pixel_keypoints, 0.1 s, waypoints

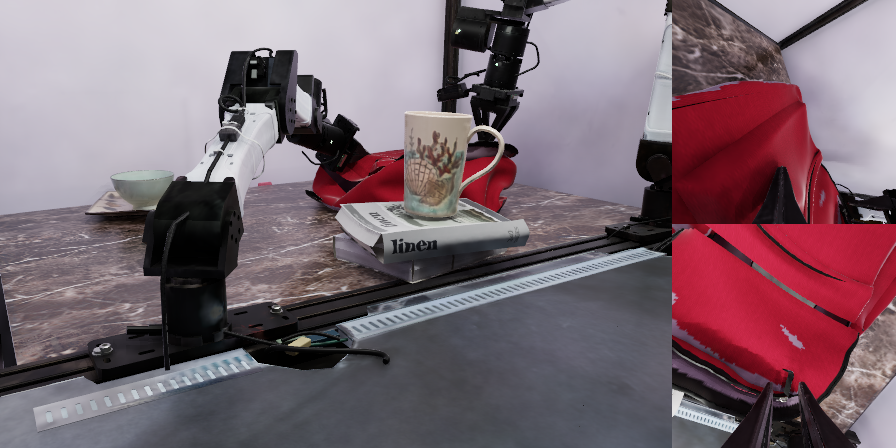R 278 -163 1099, -15 93 35, 56 -21 80, 27. L 60 -147 1244, 71 16 69, 48 -82 -30, 0. Camera 269, -1 -97 -25

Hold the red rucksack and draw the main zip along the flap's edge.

R662285508642385504651381509 L488381501533400498528412498
